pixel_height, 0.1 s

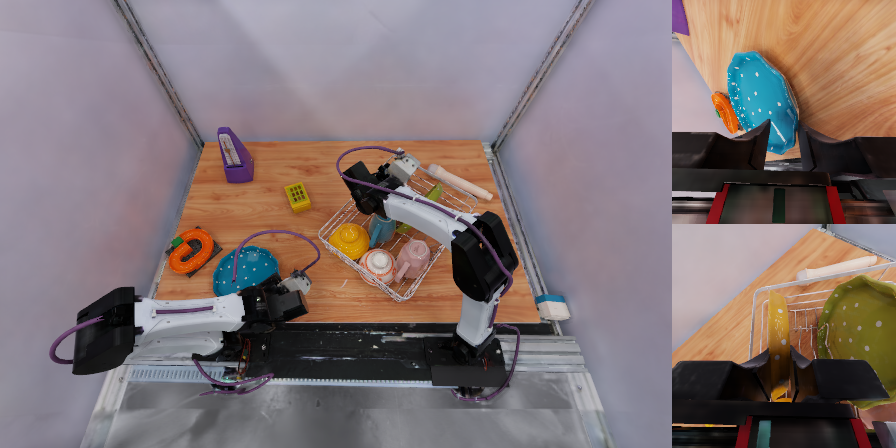R 146 700 539, 52 41 75, 74 22 -63, 22. L -223 827 260, -13 73 67, 54 62 -57, 42. Camera 855, -1 86 51, 100 2 0

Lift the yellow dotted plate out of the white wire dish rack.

R391183171500497499478 L266296037495501497500
